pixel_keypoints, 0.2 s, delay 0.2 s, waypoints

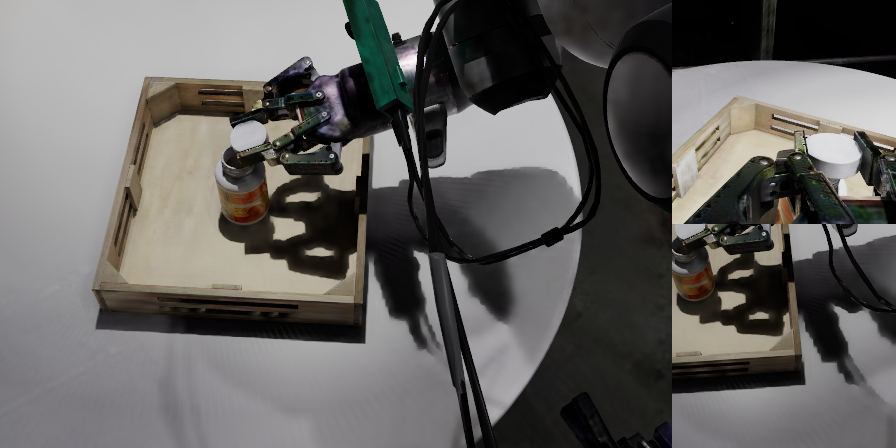R -95 -88 878, -95 31 10, -23 -86 45, 40. Camera 806, 0 -55 -83

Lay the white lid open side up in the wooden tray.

R512256473426365515418343492
